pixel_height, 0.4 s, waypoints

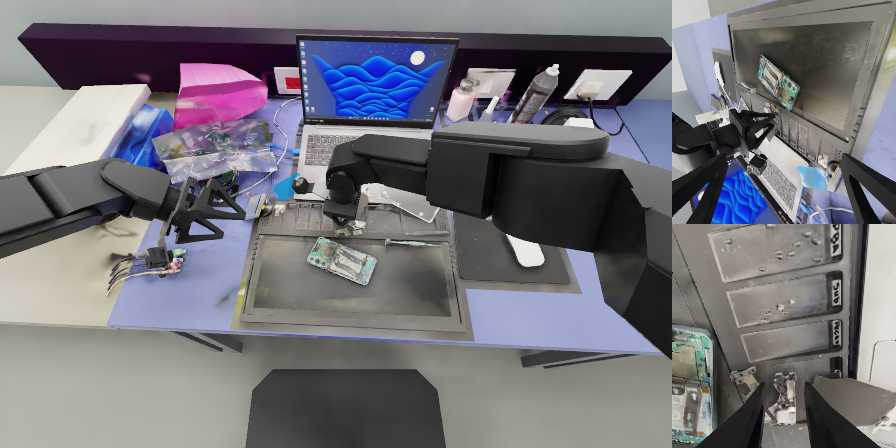R 12 586 361, -1 100 -2, 21 2 98, 29. L -194 457 266, 76 65 0, -65 76 0, 89. Base. Camera 617, 0 86 50, 100 0 0

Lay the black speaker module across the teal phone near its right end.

R342217030500500500502 L227224160500500500501 B500500500
